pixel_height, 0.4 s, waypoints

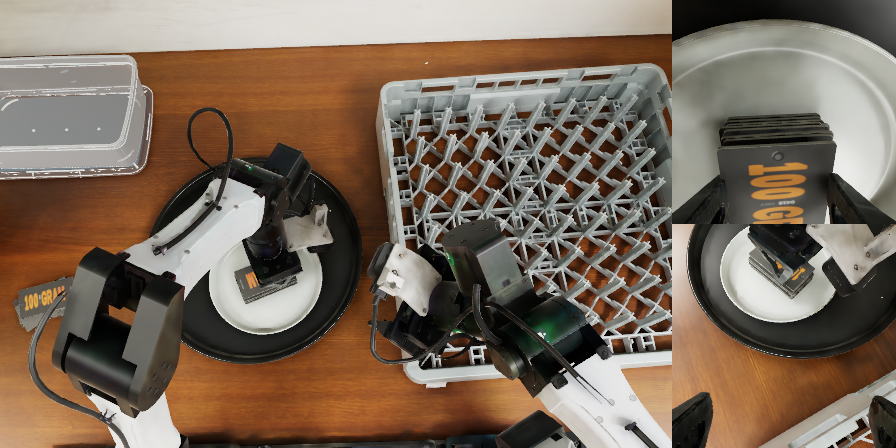R 57 707 180, -61 74 29, 43 0 90, 78. L -113 853 267, 1 99 -10, 40 -10 -91, 49. Camera 900, -2 93 37, 100 2 0

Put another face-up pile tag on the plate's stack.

R390298192500500500499 L275267053502500499512
